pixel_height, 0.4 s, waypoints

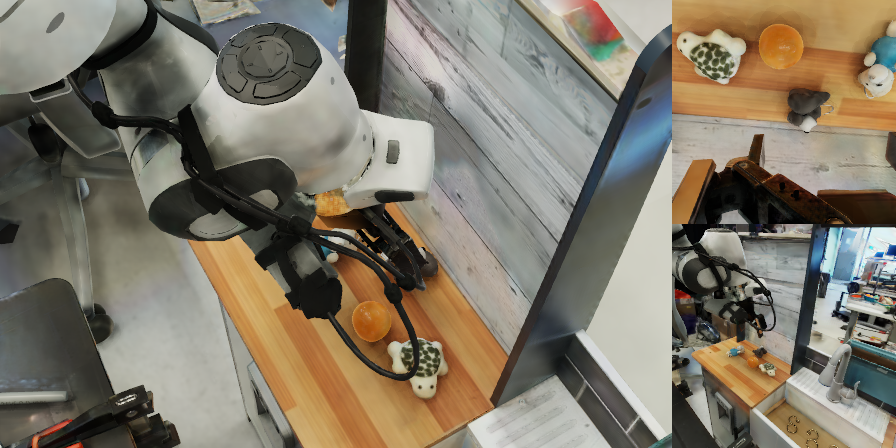R 44 732 482, 27 94 21, -61 0 80, 88. Camera 859, 0 83 56, 100 0 0

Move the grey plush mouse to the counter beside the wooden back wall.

done
